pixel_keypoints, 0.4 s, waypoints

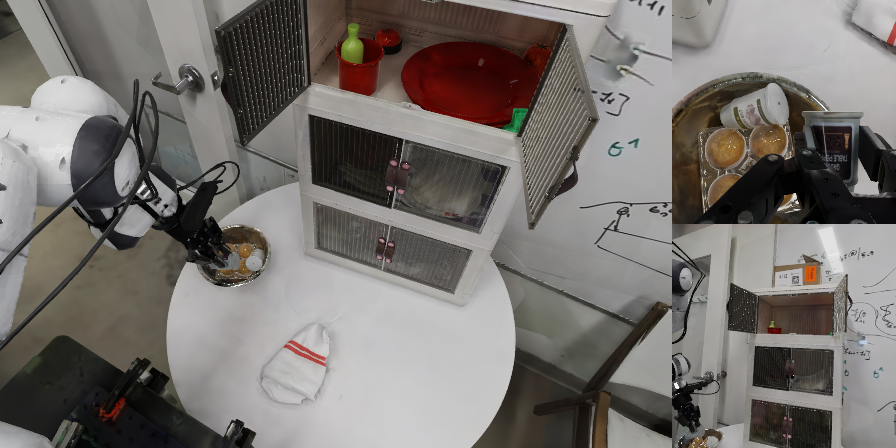R -277 85 1123, 58 60 56, -15 75 -65, 34. Camera 1100, 0 -60 -80

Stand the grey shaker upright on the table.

R332527477375566455369576484
